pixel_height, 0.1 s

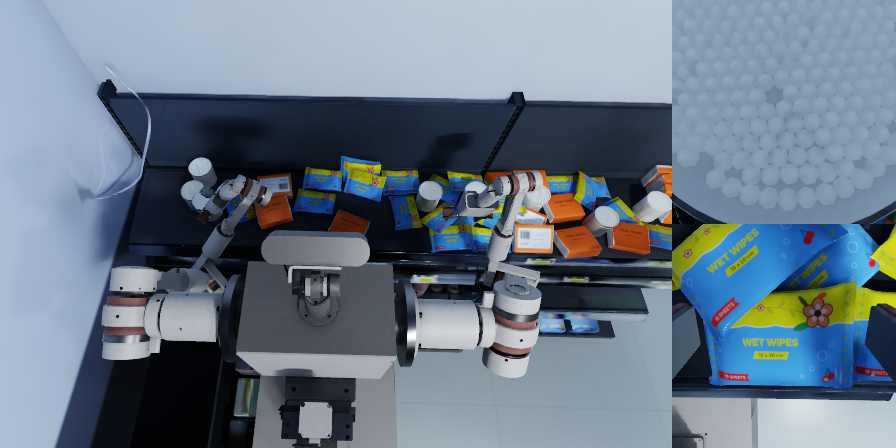R 386 1071 584, 1 97 25, 100 0 -2, 78. L -398 1095 637, -51 82 26, 46 0 89, 72. Camera 1171, 0 88 47, 100 0 0

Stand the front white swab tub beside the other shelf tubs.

R461219100500500500500 L193215064500475500485
